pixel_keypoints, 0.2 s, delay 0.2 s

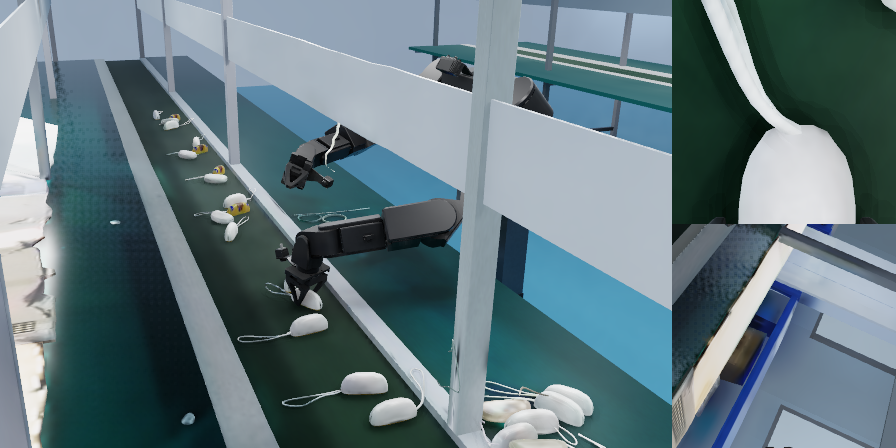R -129 -109 1970, -23 52 -82, 31 -76 -57, 3. L -82 188 1794, -14 88 45, 65 -26 72, 40. Camera 808, 0 -94 -34

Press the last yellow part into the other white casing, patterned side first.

R466412500453449501455435499 L479531488477582494459594491
